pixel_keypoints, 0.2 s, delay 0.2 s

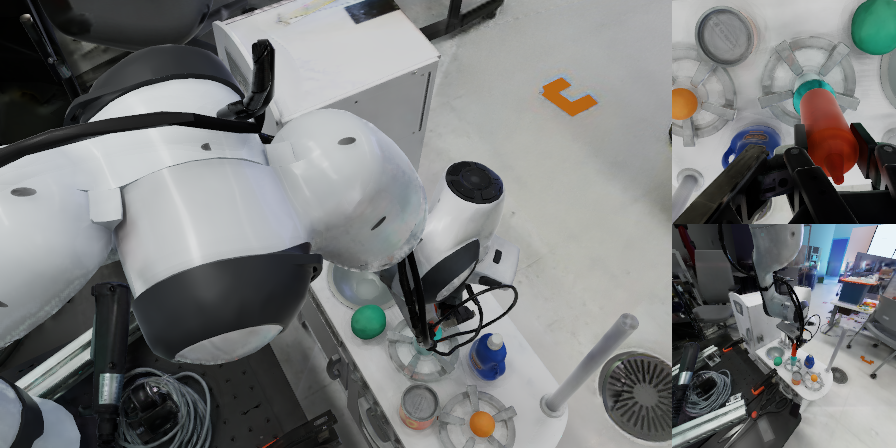R 160 134 1028, -1 53 85, -43 -77 48, 35. Camera 1133, 0 -54 -84

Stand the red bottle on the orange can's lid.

R610614475601671486595654470
